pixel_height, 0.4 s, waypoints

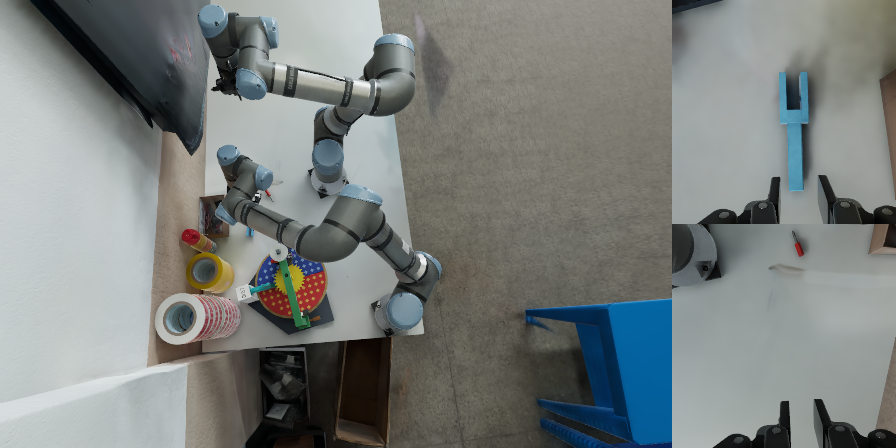R -307 1039 727, 0 100 -1, -97 0 -24, 20. L -351 1368 437, 0 95 -30, -100 0 -2, 29. Camera 1429, 0 96 26, 100 0 0

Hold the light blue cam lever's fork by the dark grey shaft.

R244095390500500500501 L251216018500500500500
